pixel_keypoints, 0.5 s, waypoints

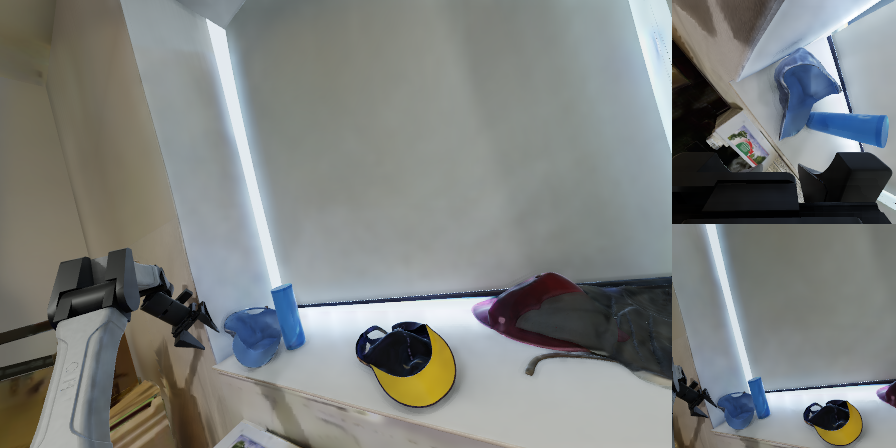R -379 341 665, 59 67 45, 60 -74 30, 54. Camera 354, -26 -96 2

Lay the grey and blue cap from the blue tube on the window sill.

R340641495367689486387652488
